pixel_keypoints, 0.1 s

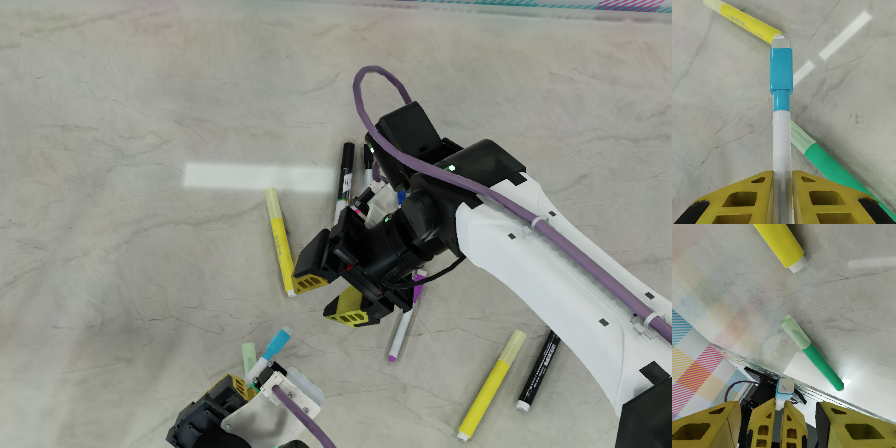R -18 75 674, -69 50 53, 71 62 34, 37. L -95 170 654, 4 -38 93, 70 67 24, 8. Camera 755, 0 -35 -94

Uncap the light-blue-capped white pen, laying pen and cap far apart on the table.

R559543508455611495490660488 L396866476427741474412722475
